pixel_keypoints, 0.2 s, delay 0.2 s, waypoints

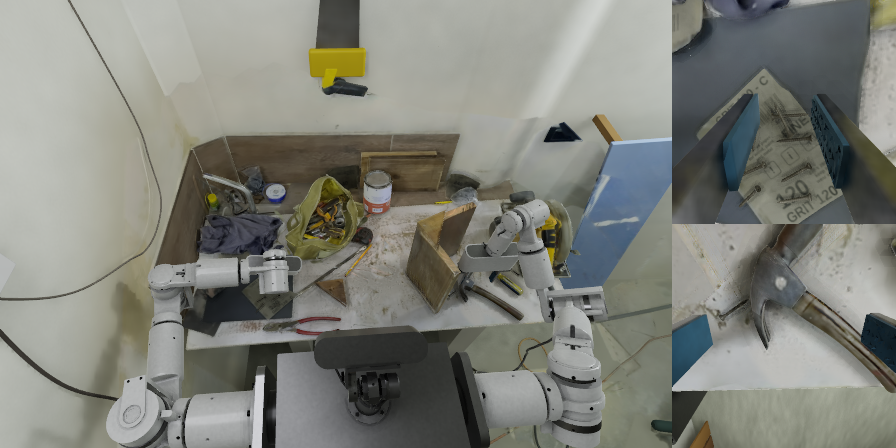R 456 179 1214, 1 58 81, 100 -5 2, 94. L -212 162 1259, -17 26 95, 98 4 17, 33. Camera 1203, -2 -56 -83

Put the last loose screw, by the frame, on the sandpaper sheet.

R650554500 L452552458467562467433560458
